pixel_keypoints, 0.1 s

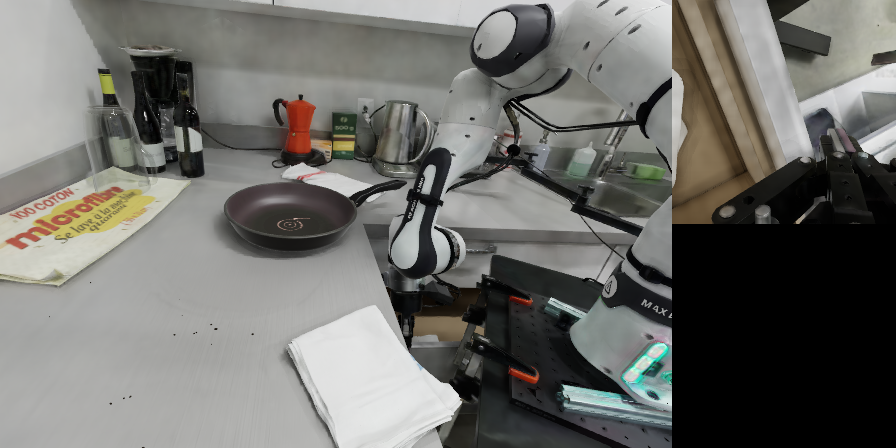R 168 321 788, -1 100 3, -19 3 -98, 1. Camera 805, 9 -89 -45

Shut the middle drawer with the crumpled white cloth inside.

R567615522566677544566682554
